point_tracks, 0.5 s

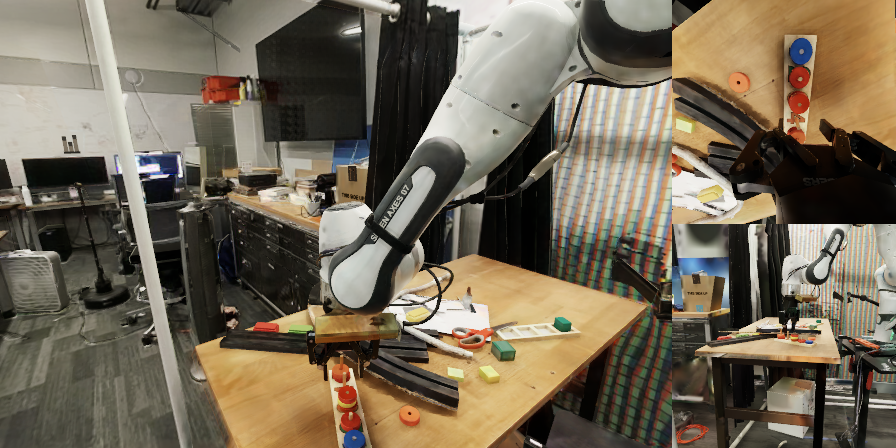R 14 298 649, 1 96 27, -99 4 -11, 62. Camera 508, -2 -97 -24
0: (343.2, 321.1, 0.617)
1: (363.8, 372.9, 0.653)
2: (322.5, 376.5, 0.645)

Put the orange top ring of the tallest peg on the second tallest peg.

0: (340.7, 317.7, 0.675)
1: (360.4, 366.1, 0.709)
2: (322.8, 369.9, 0.700)
